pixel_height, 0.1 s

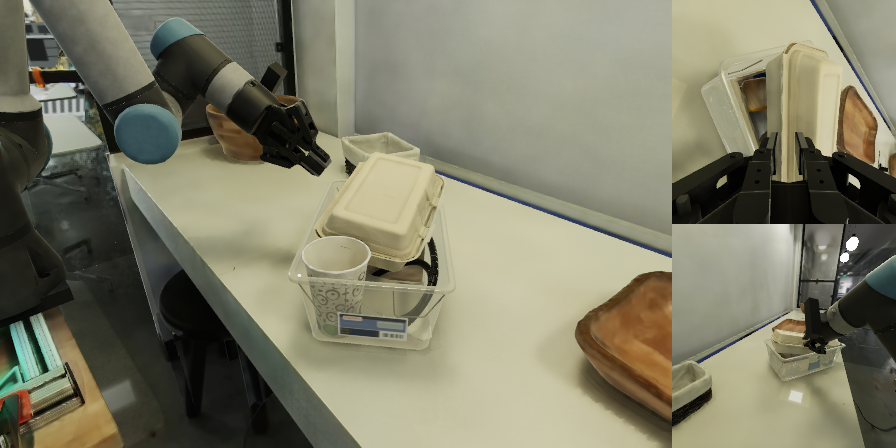R -38 224 654, 75 63 -19, 54 -75 -37, 17. Camera 402, -1 46 89, 100 3 0

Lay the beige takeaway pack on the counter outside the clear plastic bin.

R329172161500500500501
